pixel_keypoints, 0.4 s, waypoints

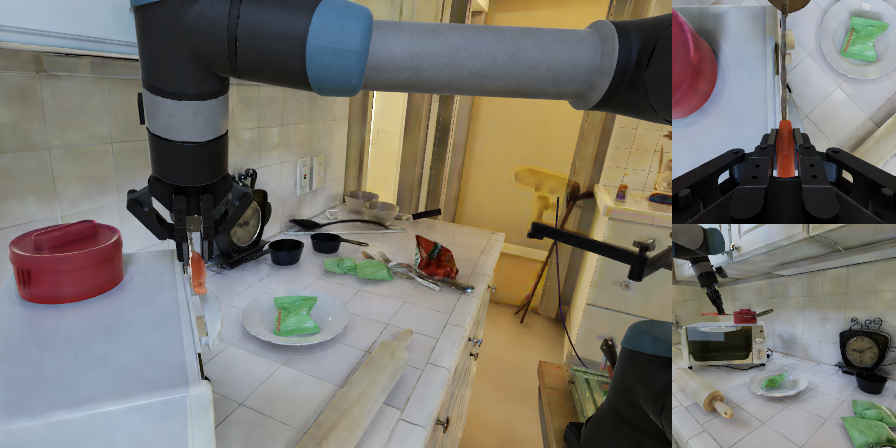R -165 28 502, -15 79 59, 93 -8 35, 13. Camera 461, 6 -95 -31

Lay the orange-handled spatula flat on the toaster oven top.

R293427307298581344320578335
